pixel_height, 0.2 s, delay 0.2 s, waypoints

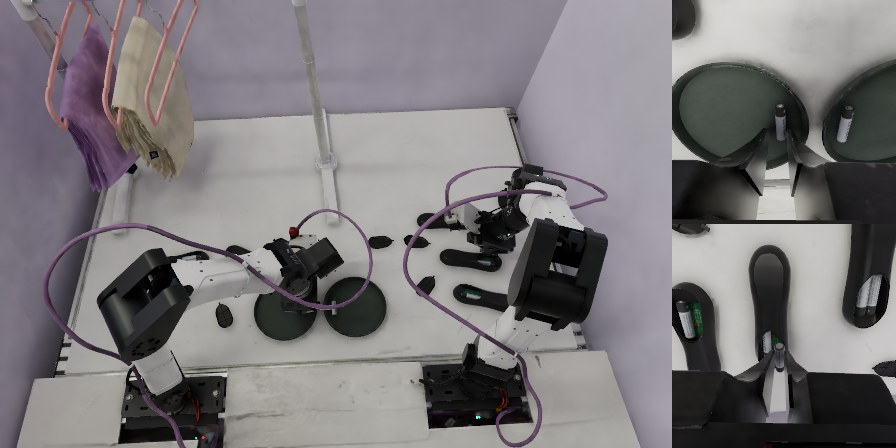R 335 913 463, -32 94 8, 15 -4 99, 9. L -85 942 338, 0 96 27, 100 0 1, 21. Camera 967, -1 86 50, 100 1 0

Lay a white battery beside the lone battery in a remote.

R483254040497501500491 L303305021501499500501
